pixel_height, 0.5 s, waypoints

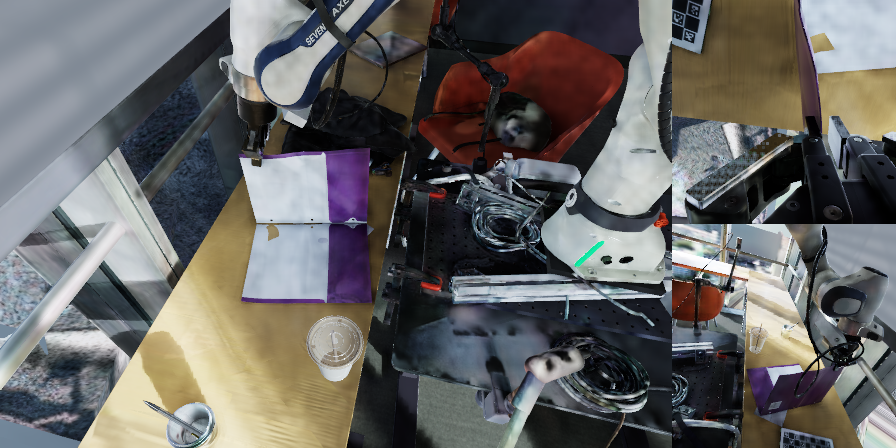R -171 524 639, -17 99 2, -10 1 -99, 14. Camera 753, 0 76 65, 100 0 0

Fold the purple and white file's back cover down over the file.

R258161220501501489501
